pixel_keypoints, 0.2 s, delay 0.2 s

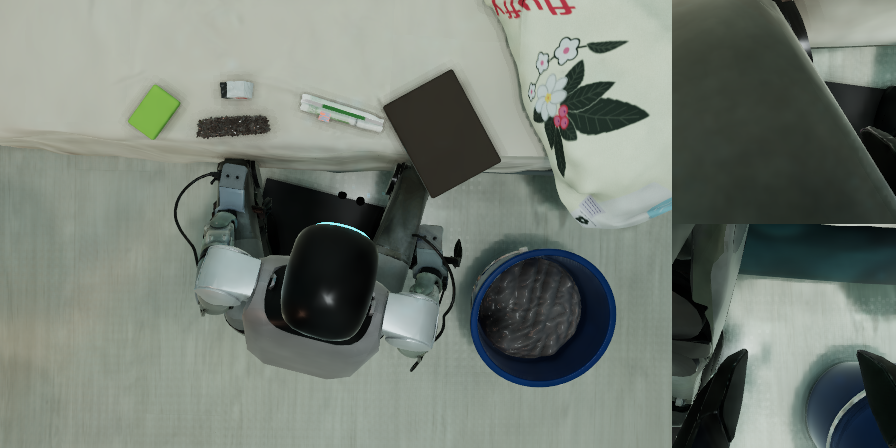R 221 37 1592, 29 -61 74, 95 10 -29, 69. L -181 -56 1592, 26 -44 86, 96 15 -22, 78. Camera 1895, -1 3 -100

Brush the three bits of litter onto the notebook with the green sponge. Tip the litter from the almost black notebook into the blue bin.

R597596475591525468623513447 L361503448405439432366450448
